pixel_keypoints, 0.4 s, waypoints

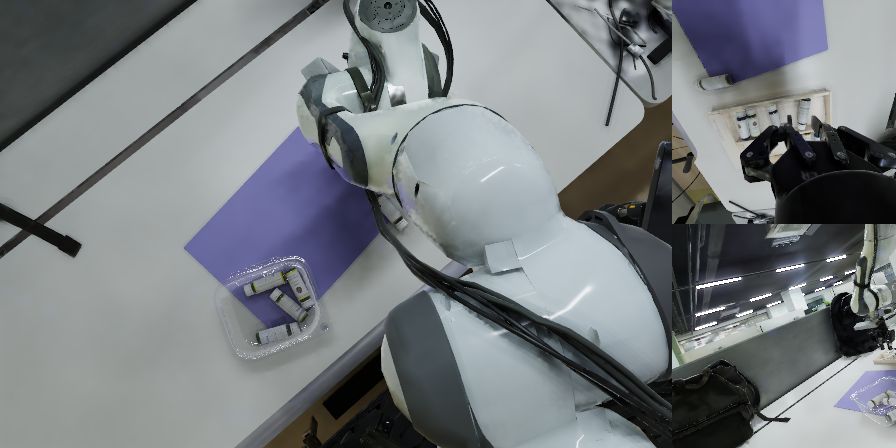R 64 -215 954, 1 12 99, -50 -86 11, 35. Camera 1001, 0 -12 -99

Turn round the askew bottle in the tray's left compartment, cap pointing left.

R539275528541336524527294525
